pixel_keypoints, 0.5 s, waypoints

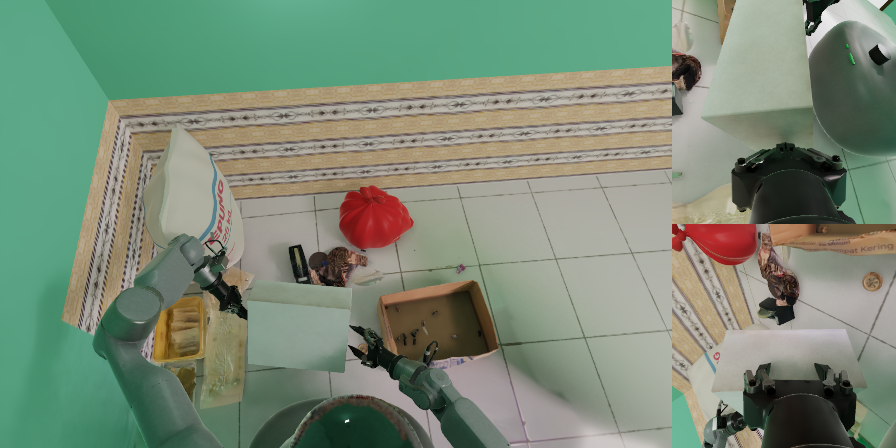R 46 342 1299, -69 -28 67, -3 94 35, 69. L -266 292 1312, 48 73 49, -4 57 -82, 0. Camera 1528, 0 -47 -88

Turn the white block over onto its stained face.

R539691483510649495508686483 L397605501420645500422638500
